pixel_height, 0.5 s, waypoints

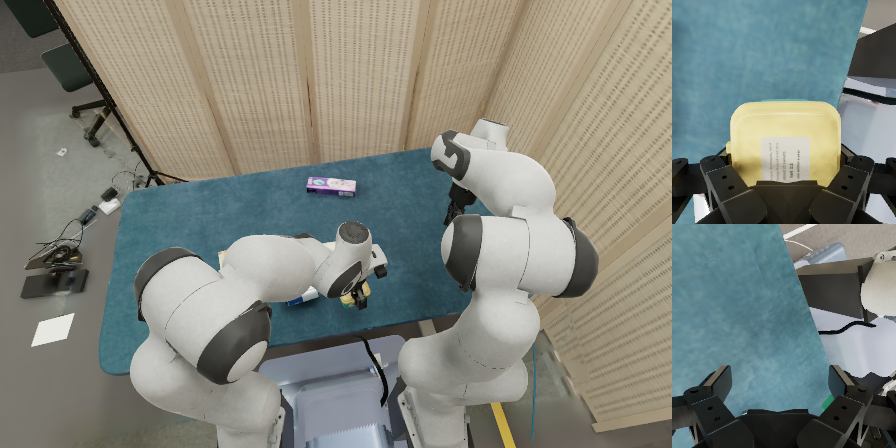R 309 958 607, -22 89 -40, -25 -45 -86, 85. L 31 1064 460, 1 100 -1, 38 -2 -93, 66. Camera 1176, -1 83 55, 100 2 0

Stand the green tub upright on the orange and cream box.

R447231218500500500499 L286268133502501501460
